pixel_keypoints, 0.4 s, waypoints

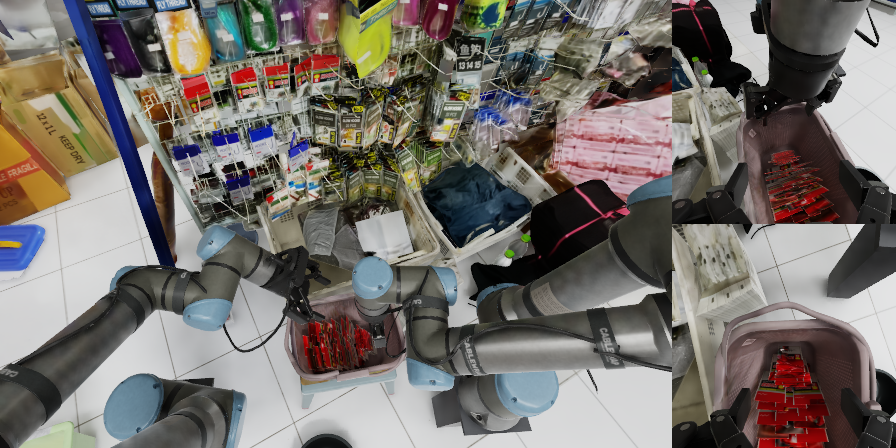R 102 254 923, 14 52 84, 15 83 -54, 88. L -24 185 856, 72 49 49, -13 79 -60, 88. Camera 1380, 0 -55 -84

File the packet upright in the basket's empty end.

R537623494535615495543676494 L451584500487646500493585500
